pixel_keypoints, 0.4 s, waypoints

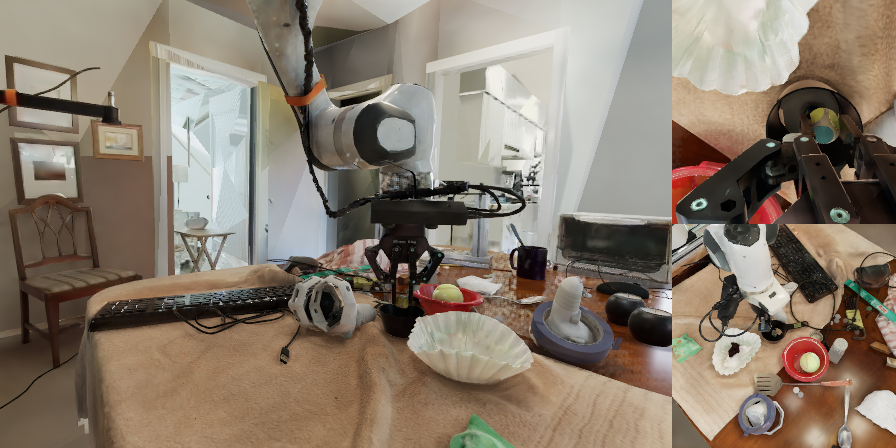R 116 128 581, 1 99 16, -99 -1 10, 24. Camera 244, 2 -100 -9

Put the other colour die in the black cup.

R568543502572640509560640505
